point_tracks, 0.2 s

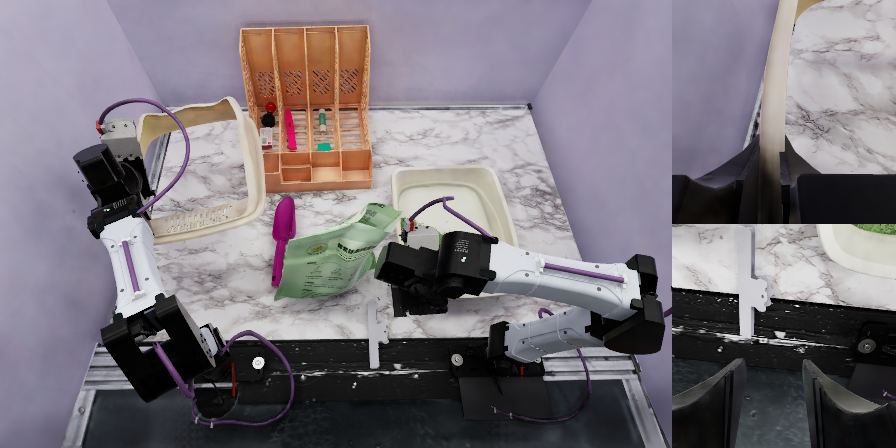R 141 162 789, -11 23 97, 99 -5 13, 45. L -424 -101 861, -29 -52 80, 96 -15 25, 11. Camera 928, 1 -50 -87
0: (429.5, 304.9, 0.673)
1: (392.6, 308.8, 0.785)
2: (425.0, 306.3, 0.793)
10: (129.2, 203.7, 0.765)
11: (143.5, 175.5, 0.865)
12: (127.8, 177.3, 0.857)

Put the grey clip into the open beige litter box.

0: (413.0, 321.4, 0.683)
1: (382.4, 319.8, 0.799)
2: (415.4, 319.3, 0.802)
10: (116.6, 206.8, 0.791)
11: (131.0, 175.7, 0.885)
12: (120.9, 176.1, 0.880)
